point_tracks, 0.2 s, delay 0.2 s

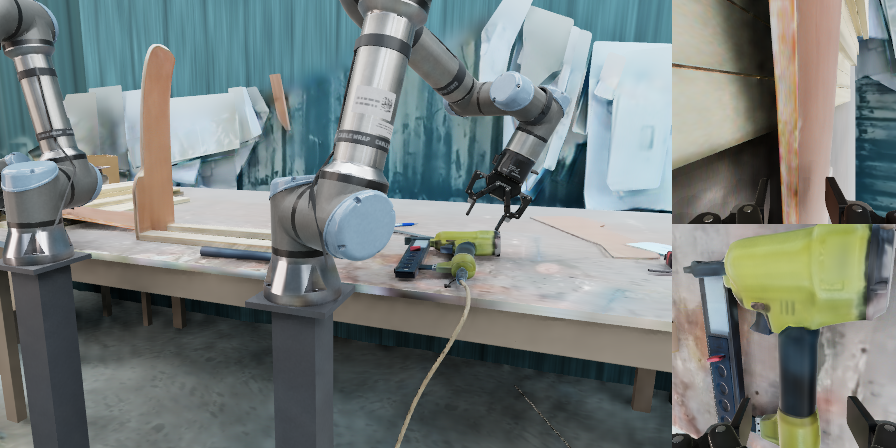R 342 -7 1149, -44 87 21, 86 48 -16, 71. L -866 -30 1587, 36 22 91, 19 -97 16, 43. Camera 328, 0 -98 -20
0: (508.8, 174.9, 1.124)
1: (464.7, 211.6, 1.156)
2: (500.2, 230.1, 1.142)
10: (33.8, 205.1, 1.478)
11: (70.5, 205.2, 1.592)
12: (65.0, 224.2, 1.582)

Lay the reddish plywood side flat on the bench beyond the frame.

0: (508.8, 174.8, 1.124)
1: (464.6, 211.5, 1.156)
2: (500.4, 230.1, 1.142)
10: (40.0, 204.9, 1.495)
11: (75.5, 205.9, 1.609)
12: (70.9, 222.5, 1.600)
